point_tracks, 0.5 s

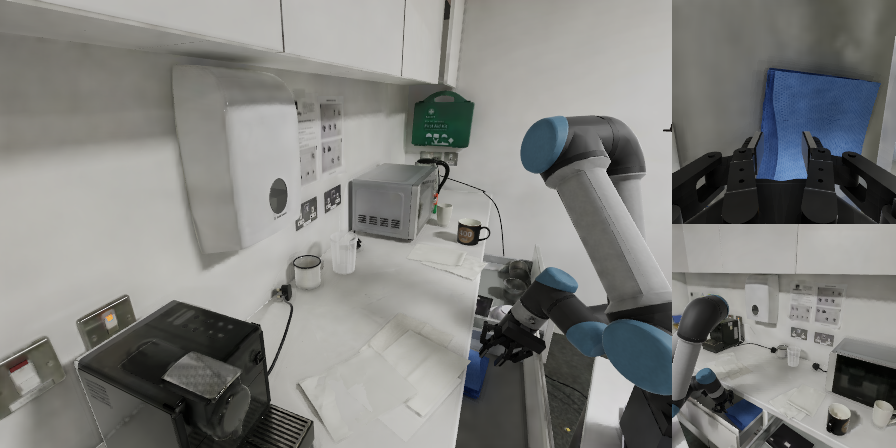R 430 365 901, -32 82 48, -84 -48 25, 35. Camera 576, -2 -93 -35
0: (516.9, 327.3, 0.843)
1: (501.0, 361.9, 0.894)
2: (482.0, 350.4, 0.908)

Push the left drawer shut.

0: (553.4, 280.9, 0.824)
1: (533.0, 317.9, 0.873)
2: (525.4, 314.7, 0.877)
